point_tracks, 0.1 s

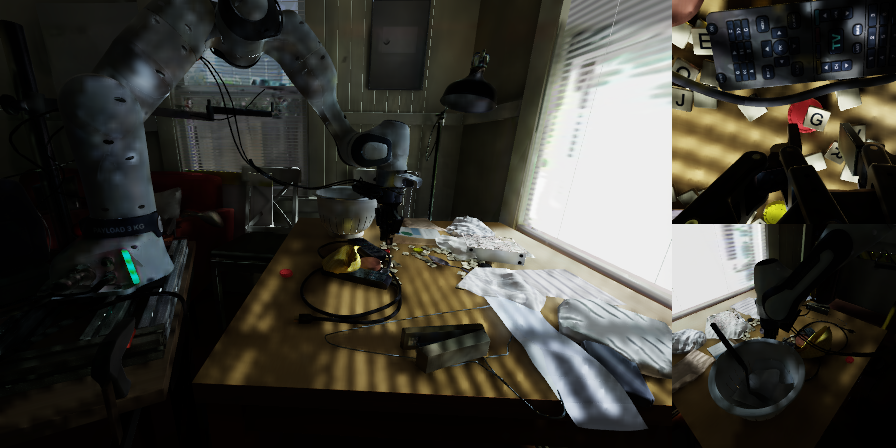R 158 48 855, -1 96 28, -31 -27 91, 34. Camera 324, 2 -96 -28
0: (389.0, 201.8, 0.821)
1: (390.6, 242.2, 0.831)
2: (382.3, 236.6, 0.880)

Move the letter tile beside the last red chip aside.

0: (389.3, 202.4, 0.824)
1: (390.6, 242.7, 0.833)
2: (382.4, 237.2, 0.882)
